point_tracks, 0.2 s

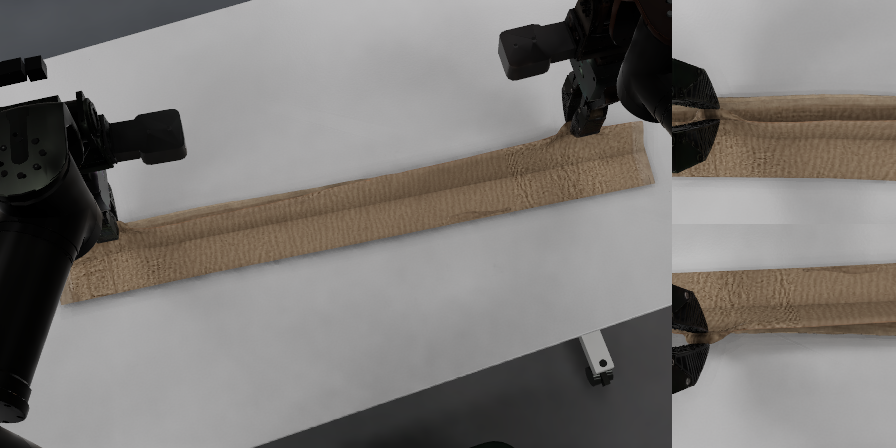R 307 -130 1136, 2 41 91, -21 -89 40, 9. L -279 0 1094, 2 37 93, 22 90 -36, 9. Camera 1084, 0 -33 -94
0: (599.3, 70.2, 1.027)
1: (578.9, 132.6, 1.130)
2: (571.7, 113.5, 1.142)
10: (82.5, 184.2, 0.983)
11: (111.5, 234.9, 1.089)
12: (108.5, 213.7, 1.099)

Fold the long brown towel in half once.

0: (598.1, 72.3, 1.035)
1: (577.4, 131.6, 1.140)
2: (572.4, 118.5, 1.148)
10: (82.4, 183.0, 0.989)
11: (110.7, 229.9, 1.097)
12: (108.5, 215.4, 1.104)
